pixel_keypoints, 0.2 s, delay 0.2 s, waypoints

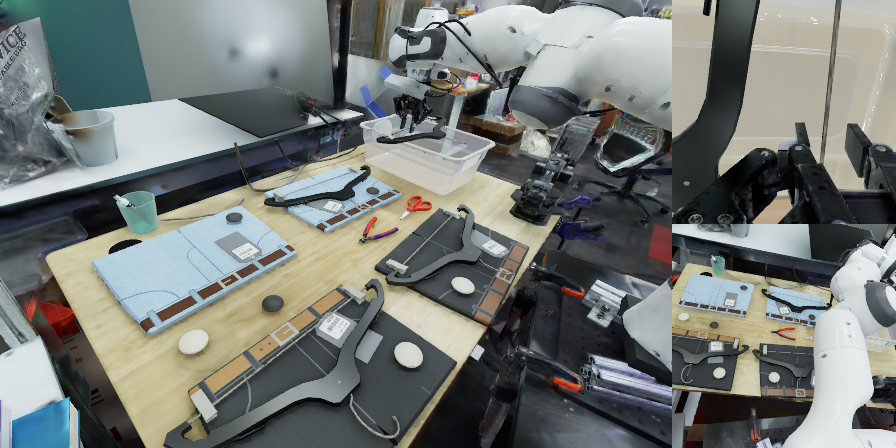R 244 -329 1108, -5 72 69, -73 -50 47, 33. Camera 481, 7 -83 -56

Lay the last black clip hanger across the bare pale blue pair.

R580304500576360501567353497
